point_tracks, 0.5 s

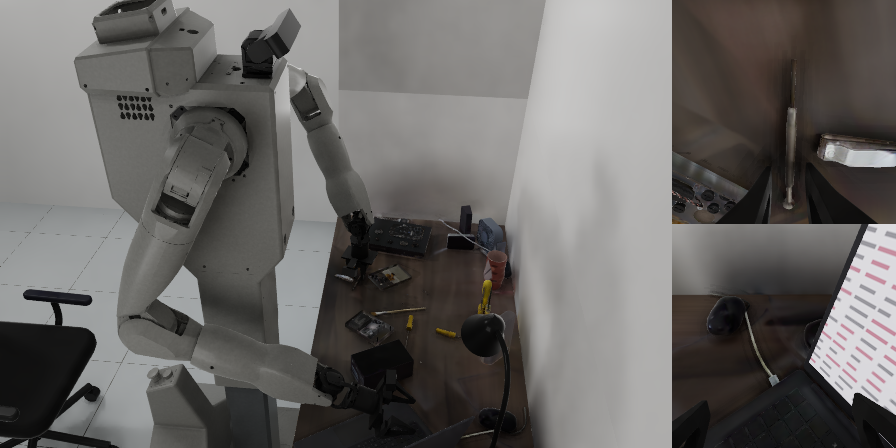R 175 452 1499, 93 35 11, -11 56 -82, 89. L 77 171 2087, 1 82 57, -93 -21 31, 20. Base. Camera 1334, 0 -83 -56
0: (363.1, 399.4, 1.485)
1: (410.5, 397.2, 1.543)
2: (409.9, 434.7, 1.454)
10: (359.9, 246.8, 2.018)
11: (353.6, 274.6, 2.093)
12: (365.2, 277.5, 2.080)
base: (0.000, 0.000, 0.000)

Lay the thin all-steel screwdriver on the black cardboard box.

0: (363.1, 399.4, 1.485)
1: (410.5, 397.3, 1.543)
2: (409.9, 434.7, 1.454)
10: (360.0, 247.5, 2.020)
11: (353.5, 275.2, 2.095)
12: (365.1, 278.1, 2.082)
